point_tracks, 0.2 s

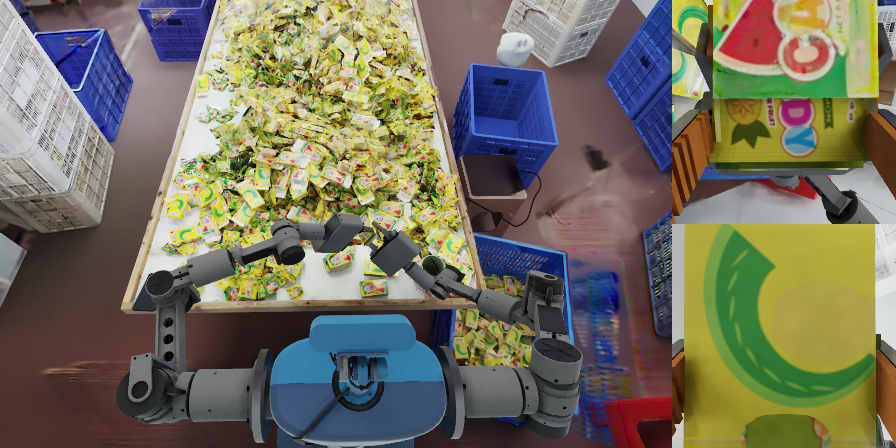R 103 22 1178, -75 -66 -4, -57 61 55, 55. L 84 36 1147, 75 8 65, 55 -61 -56, 55. Camera 1238, 0 -54 -84
0: (398.1, 256.6, 1.183)
1: (376.9, 223.7, 1.157)
2: (361.9, 238.3, 1.199)
10: (333.6, 233.6, 1.068)
11: (371.2, 228.6, 1.126)
12: (356.5, 243.3, 1.168)

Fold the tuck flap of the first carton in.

0: (397.2, 256.8, 1.180)
1: (375.8, 224.1, 1.154)
2: (361.2, 238.2, 1.193)
10: (326.3, 232.2, 1.051)
11: (364.9, 227.3, 1.108)
12: (350.0, 242.2, 1.151)
